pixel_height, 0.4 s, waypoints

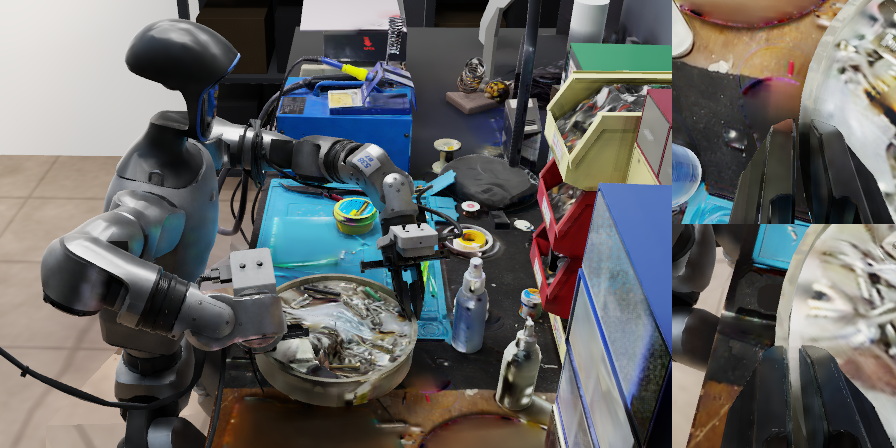R -102 639 745, -11 70 70, 98 -2 18, 5. L 100 645 791, 13 68 -72, -98 -2 -20, 6. Camera 729, 0 54 84, 100 0 0

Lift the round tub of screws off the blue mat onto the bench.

R241366077500509502495 L407349072502506498494
